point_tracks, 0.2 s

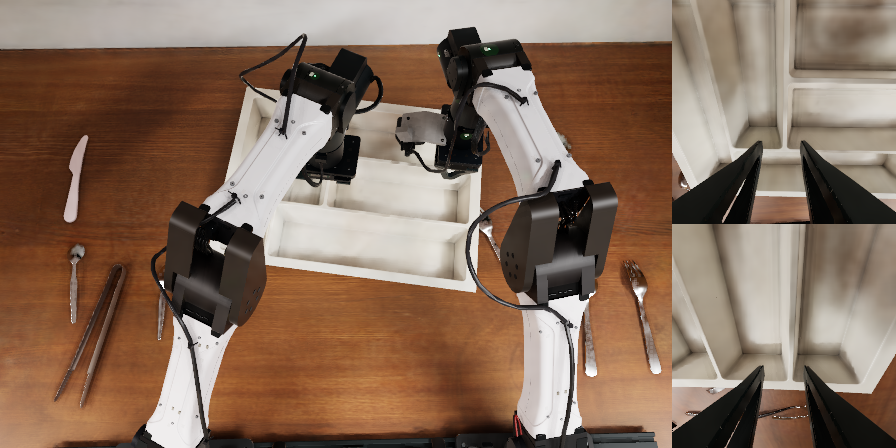R 189 -102 904, -1 40 92, 14 -91 40, 41. L -18 -78 883, -1 31 95, 99 13 -3, 41. Camera 886, 1 -37 -93
0: (466.4, 121.2, 0.794)
1: (449.0, 178.8, 0.892)
2: (451.0, 146.9, 0.916)
10: (324.2, 142.0, 0.770)
11: (343.6, 178.2, 0.883)
12: (306.4, 173.5, 0.884)

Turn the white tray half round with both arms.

0: (466.3, 124.2, 0.800)
1: (448.5, 180.7, 0.899)
2: (450.6, 148.1, 0.923)
10: (324.7, 146.0, 0.779)
11: (344.1, 181.7, 0.892)
12: (306.6, 176.9, 0.894)
